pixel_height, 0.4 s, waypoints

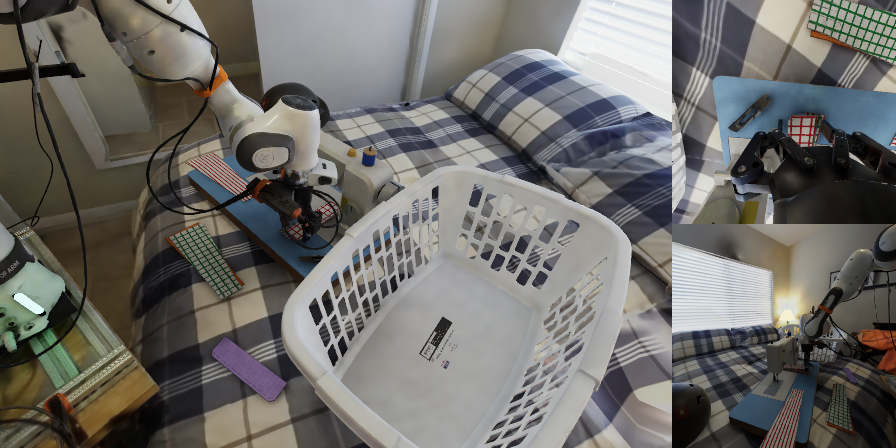R -90 646 631, -8 100 -3, -78 -4 63, 66. Camera 732, 1 70 71, 100 -2 0

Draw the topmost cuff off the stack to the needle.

R295231088500500500499
